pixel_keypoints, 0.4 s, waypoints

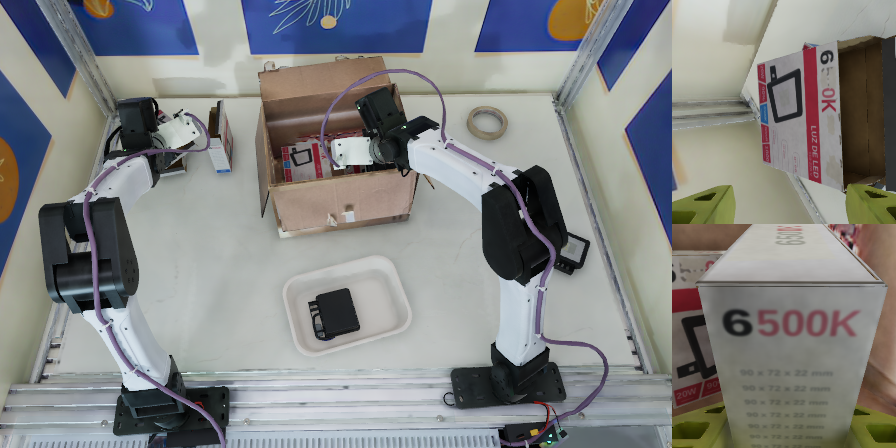R 82 -154 1030, -11 -10 99, -12 -99 -11, 37. L -384 -184 1032, -25 -35 90, 44 79 43, 45. Camera 942, -1 -51 -86

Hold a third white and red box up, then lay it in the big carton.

R548384513541399512540367510 L312389510326386507308352508
